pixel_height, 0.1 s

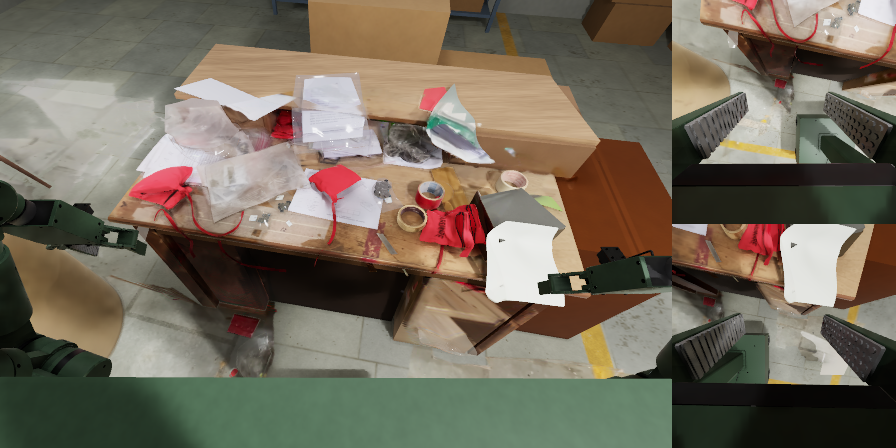R 438 562 256, 1 95 32, 100 -1 0, 85. L -431 559 335, 1 96 29, 100 -1 1, 85. Base. Head 0 54. Camera 849, 0 81 59, 100 -1 0

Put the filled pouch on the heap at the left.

R565289287 B510503498
